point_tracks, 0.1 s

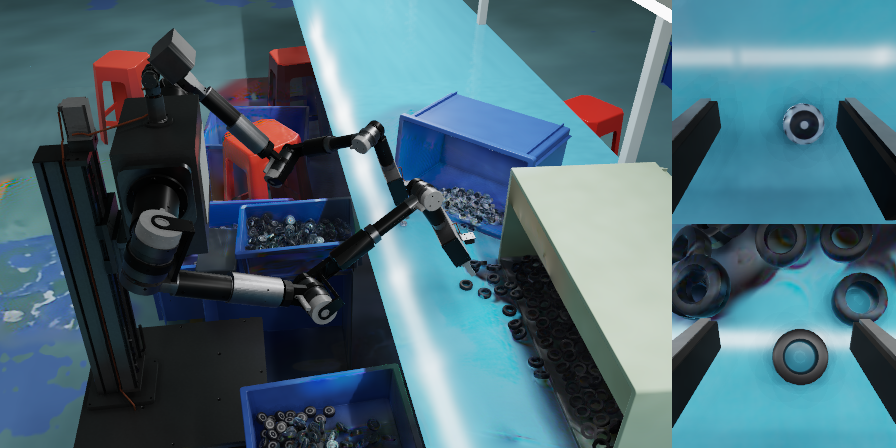R 347 107 1800, 52 66 54, 15 56 -82, 53. L 205 -42 2056, 33 75 57, 14 56 -81, 48. Camera 1172, 0 -83 -56
0: (448.1, 235.3, 1.735)
1: (463.7, 256.5, 1.830)
2: (472.2, 273.5, 1.770)
10: (393.1, 178.6, 1.987)
11: (406.9, 216.3, 2.028)
12: (402.0, 204.0, 2.083)

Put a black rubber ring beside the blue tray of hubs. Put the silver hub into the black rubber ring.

0: (448.5, 235.9, 1.733)
1: (464.2, 257.3, 1.828)
2: (472.5, 274.0, 1.769)
10: (392.7, 179.2, 1.988)
11: (406.5, 216.8, 2.030)
12: (401.8, 204.7, 2.084)
